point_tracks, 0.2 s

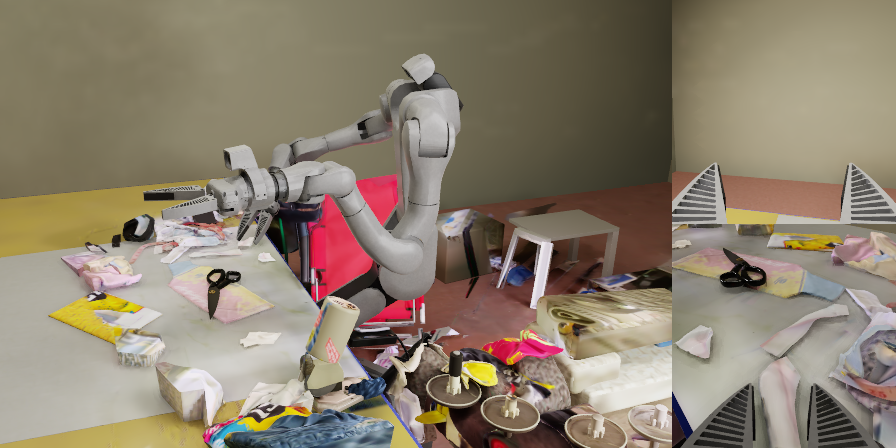R -286 46 2172, -32 83 -45, -91 -15 38, 54. L -349 -38 1305, -87 17 -47, -50 -30 82, 119. Base. Camera 810, 0 -94 -34
0: (261.8, 207.9, 2.226)
1: (257.9, 240.0, 2.158)
2: (238.3, 236.5, 2.186)
10: (215.8, 195.6, 1.362)
11: (148.0, 195.5, 1.362)
12: (167.7, 214.8, 1.249)
base: (0.000, 0.000, 0.000)

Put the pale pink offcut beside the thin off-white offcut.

0: (261.7, 208.3, 2.227)
1: (257.7, 240.4, 2.159)
2: (238.2, 236.9, 2.187)
10: (215.9, 195.6, 1.362)
11: (148.0, 195.5, 1.362)
12: (167.8, 214.8, 1.249)
